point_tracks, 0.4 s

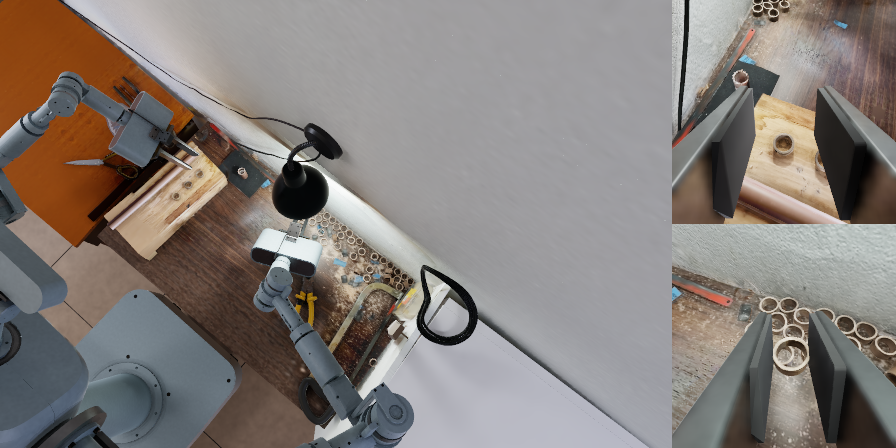R -91 -5 1328, 19 -55 82, 96 27 -4, 19. L -369 -162 1272, 64 45 62, -34 89 -29, 32. Camera 1382, 2 -21 -98
0: (289.0, 249.0, 1.230)
1: (294.0, 220.2, 1.328)
2: (308.2, 224.2, 1.327)
10: (147.0, 132.6, 1.197)
11: (184.3, 168.5, 1.264)
12: (193.3, 150.6, 1.279)

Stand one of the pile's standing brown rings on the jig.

0: (288.1, 247.1, 1.207)
1: (294.5, 218.1, 1.305)
2: (306.6, 221.5, 1.304)
